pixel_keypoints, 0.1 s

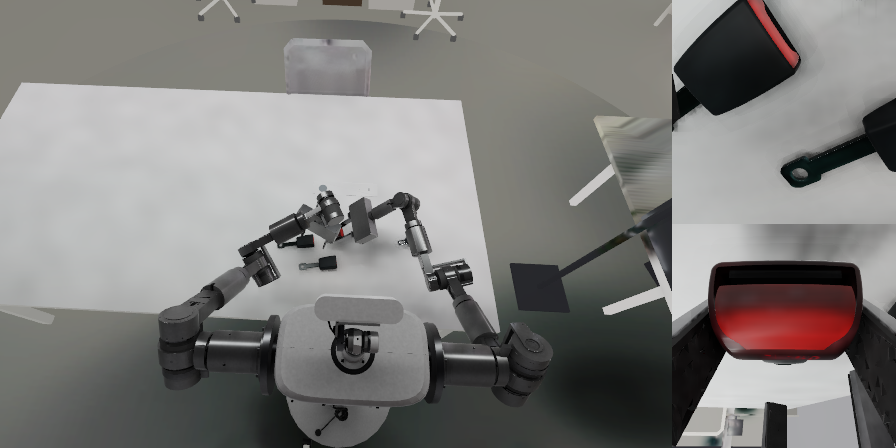R 13 40 1452, -71 40 58, 14 88 -45, 50. L -89 61 1417, -17 47 86, 86 49 -9, 94. Camera 1359, 1 -47 -88

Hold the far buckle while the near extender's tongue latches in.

R525497500502505498504524502 L485510498493545492471515505
